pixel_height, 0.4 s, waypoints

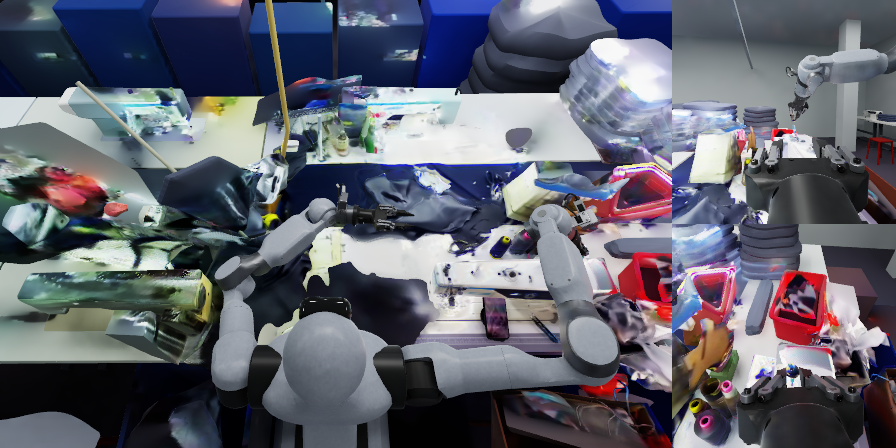R 789 978 528, 75 67 4, 9 -4 -99, 18. L 245 953 630, 98 -7 -16, -17 -4 -99, 43. Camera 1298, 0 84 54, 100 0 0

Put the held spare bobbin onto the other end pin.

R585254307500500500487 L411221345499499501501
